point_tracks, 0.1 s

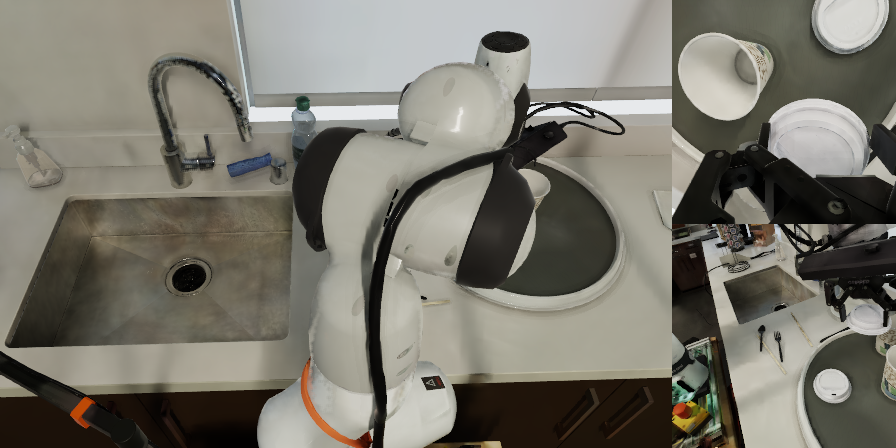R 309 -89 1056, 16 55 82, -83 52 -18, 83. Camera 913, 0 -65 -76
0: (491.5, 140.8, 0.958)
1: (505.7, 167.8, 1.066)
2: (466.7, 193.3, 1.047)

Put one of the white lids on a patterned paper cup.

0: (490.3, 139.1, 0.964)
1: (505.1, 166.8, 1.071)
2: (466.1, 191.9, 1.052)
